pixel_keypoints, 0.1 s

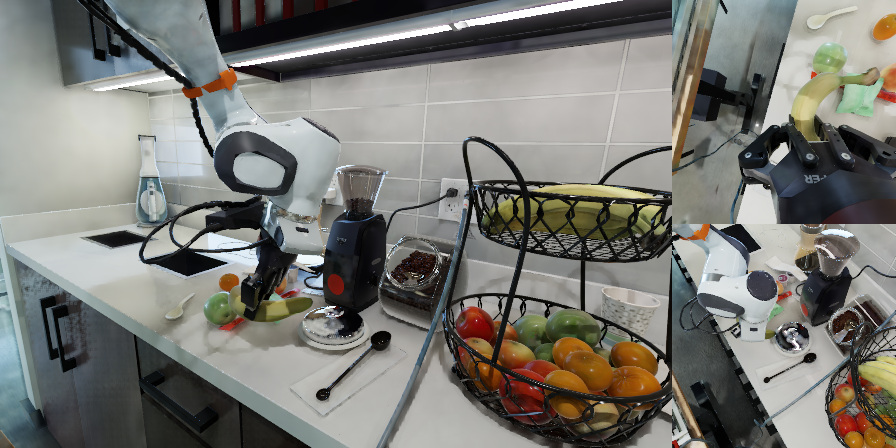R -147 155 608, -36 87 34, 32 -23 92, 35. Camera 381, 3 -98 -22

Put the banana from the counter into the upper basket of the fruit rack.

R441542495413632495428616488
